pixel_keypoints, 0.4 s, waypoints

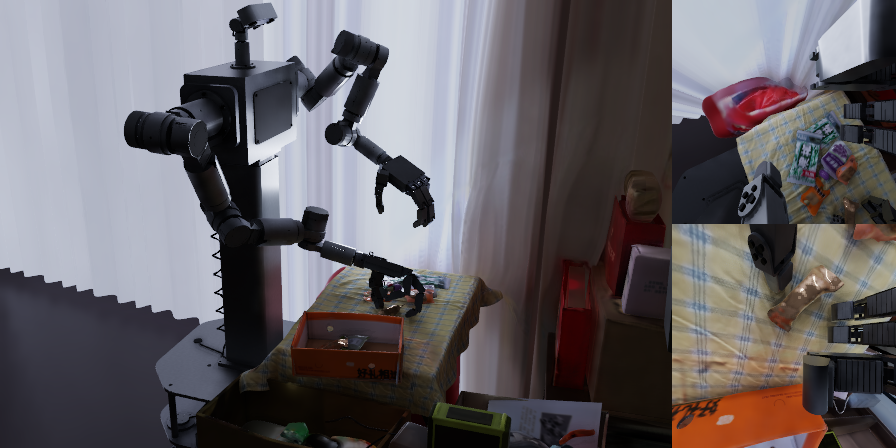R 153 226 1932, -6 99 15, -76 -14 63, 62, tips -58 -57 142, -79 -133 144, -51 -145 140, -6 -90 64. L 192 -35 2144, -28 85 45, 93 36 -10, 99, tips -59 60 142, -82 170 130, -61 197 128, -11 105 32. Camera 897, 0 -94 -34

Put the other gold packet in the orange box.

R557563501566631503546625498t500493496i508514494m504508497r500500500 L576430499583494499543472499t500501500i500500500m500500500r500500500
